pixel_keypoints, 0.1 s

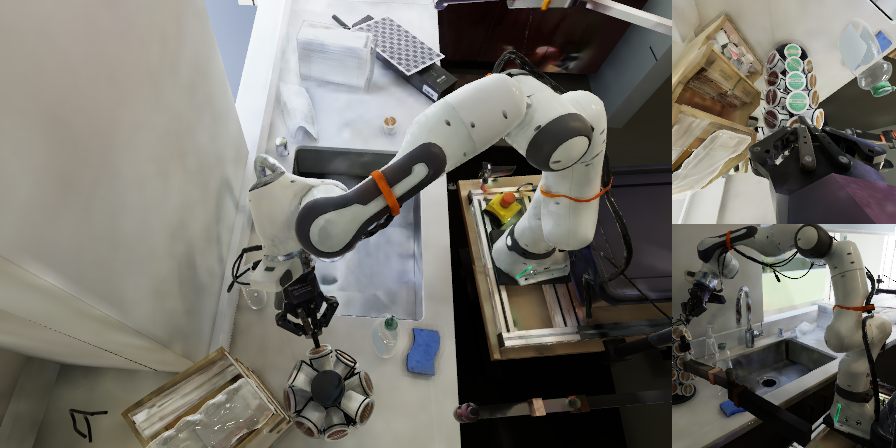R -40 235 862, 22 90 37, 95 -28 12, 0. Camera 1162, 0 -45 -89

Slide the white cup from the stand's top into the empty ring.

R466605498476684496486678497
